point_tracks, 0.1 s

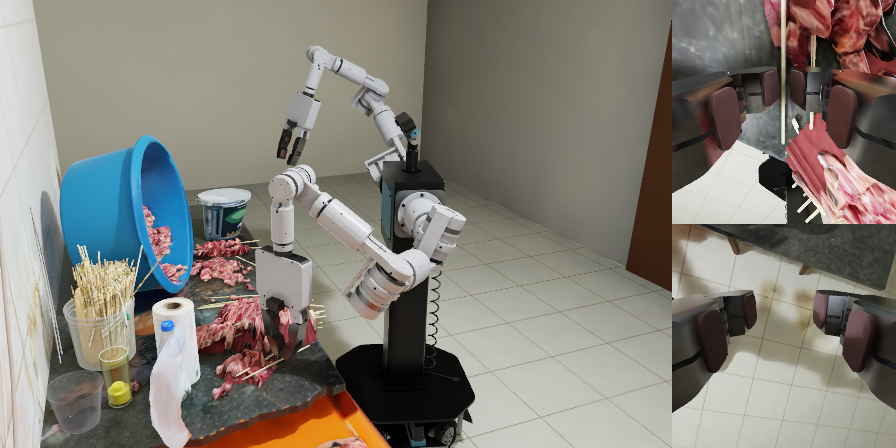R -210 -272 2502, -34 91 25, -54 -41 73, 73. L -134 336 1539, -1 94 34, -77 -22 60, 24. Base. Head 0 30. Camera 1640, 0 -94 -34
0: (295.4, 132.9, 2.471)
1: (291.6, 163.3, 2.468)
2: (281.1, 156.1, 2.536)
10: (283.5, 312.1, 1.498)
11: (278.4, 350.2, 1.552)
12: (290.5, 356.2, 1.526)
base: (0.000, 0.000, 0.000)
head: (0.000, 0.524)

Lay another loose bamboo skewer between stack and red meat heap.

0: (295.4, 132.9, 2.471)
1: (291.4, 163.2, 2.469)
2: (281.3, 156.3, 2.534)
10: (283.6, 314.8, 1.502)
11: (278.4, 352.6, 1.556)
12: (290.6, 358.7, 1.530)
head: (-0.001, 0.525)
